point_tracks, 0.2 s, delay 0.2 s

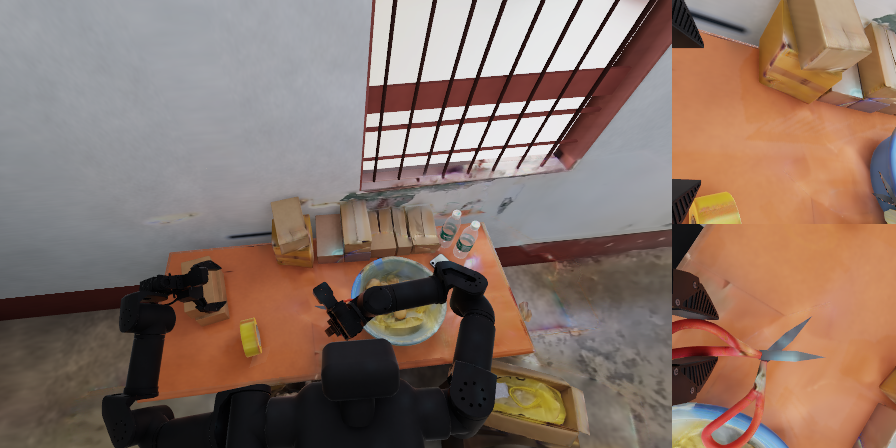R 5 343 1188, -12 38 92, 80 -51 31, 36. L -378 209 1204, 46 11 88, 22 95 -23, 108. Camera 1336, -1 -56 -83
0: (342.2, 321.9, 1.077)
1: (330.6, 331.3, 1.179)
2: (344.0, 321.3, 1.197)
10: (196.3, 287.2, 1.098)
11: (227.6, 304.2, 1.189)
12: (222.2, 267.1, 1.219)

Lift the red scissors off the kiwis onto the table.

0: (328.8, 328.5, 1.081)
1: (320.0, 335.9, 1.185)
2: (331.4, 328.4, 1.198)
10: (207.2, 287.9, 1.107)
11: (233.9, 307.5, 1.198)
12: (234.1, 269.7, 1.226)
